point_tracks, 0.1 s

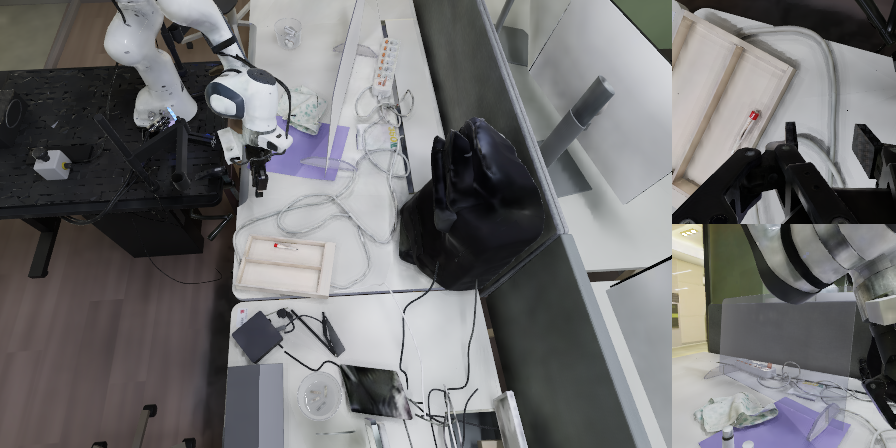R -235 -105 1150, -17 73 66, -35 -67 66, 46. Camera 1150, 0 -45 -89
0: (258.8, 154.7, 1.071)
1: (259.9, 195.8, 1.128)
2: (255.2, 182.3, 1.172)

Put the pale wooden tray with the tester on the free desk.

0: (262.7, 174.2, 1.046)
1: (263.4, 214.0, 1.109)
2: (261.4, 198.5, 1.153)
